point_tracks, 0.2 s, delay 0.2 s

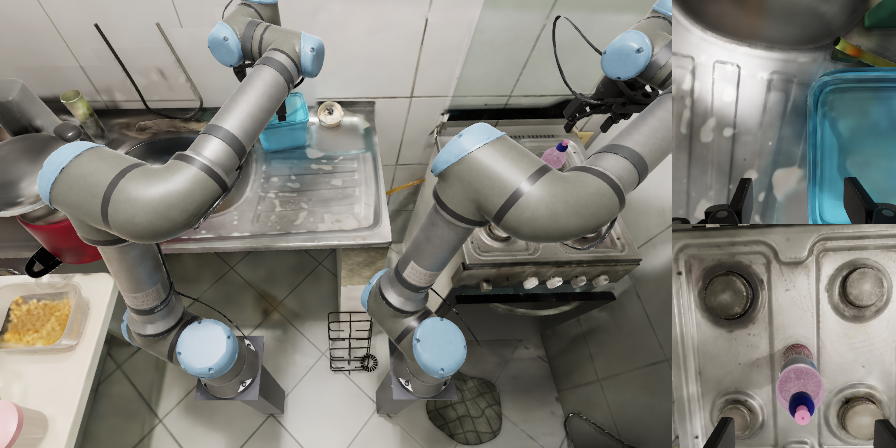R 627 -236 938, 0 53 85, -100 0 -1, 88. L -152 -310 1012, 0 52 85, -22 -83 51, 63. Camera 981, 0 -53 -85
0: (614.4, 91.2, 0.836)
1: (605.2, 130.7, 0.938)
2: (562.8, 130.7, 0.937)
10: (273.9, 72.0, 0.910)
11: (278.3, 100.3, 1.033)
12: (282.5, 120.8, 0.991)

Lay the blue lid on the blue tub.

0: (614.4, 91.2, 0.836)
1: (605.1, 130.7, 0.938)
2: (562.8, 130.7, 0.938)
10: (272.5, 68.6, 0.885)
11: (276.5, 95.1, 1.015)
12: (282.1, 122.2, 0.960)
